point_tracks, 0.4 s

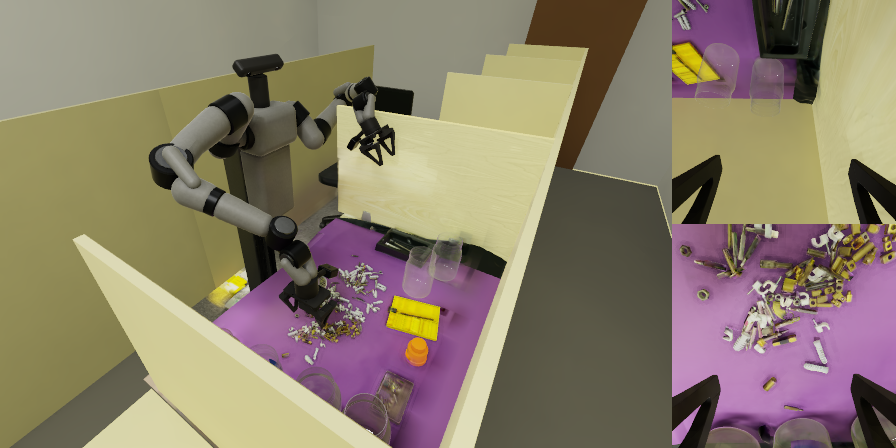R -71 237 843, 0 83 56, 82 32 -47, 89. L 165 -220 1076, 49 84 22, 54 -50 68, 89. Camera 769, 0 -83 -56
0: (306.4, 281.8, 0.776)
1: (292.5, 306.6, 0.869)
2: (325.8, 325.7, 0.817)
10: (369.0, 124.1, 1.050)
11: (393.1, 151.5, 1.113)
12: (378.6, 163.3, 1.039)

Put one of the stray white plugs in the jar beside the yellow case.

0: (308.5, 287.1, 0.770)
1: (302.1, 316.7, 0.848)
2: (319.6, 324.6, 0.827)
